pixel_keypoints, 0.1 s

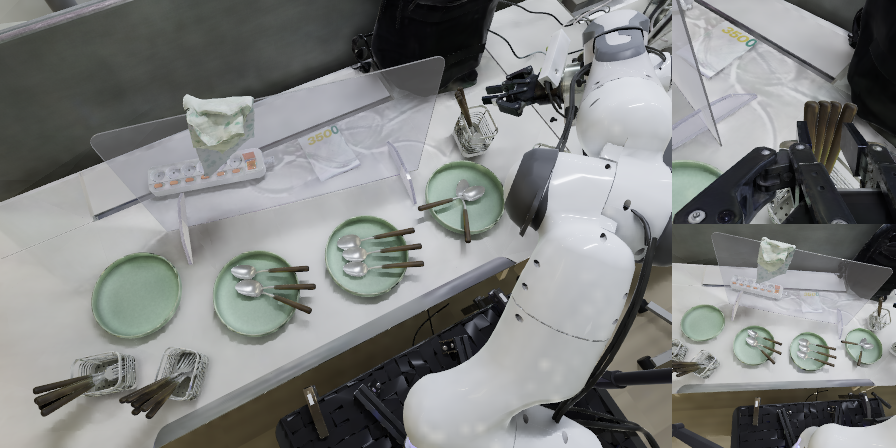R 369 -310 1025, -75 -8 66, 40 -85 36, 30. Camera 1039, 0 -38 -92

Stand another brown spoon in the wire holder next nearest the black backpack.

R706298498649321497656295499
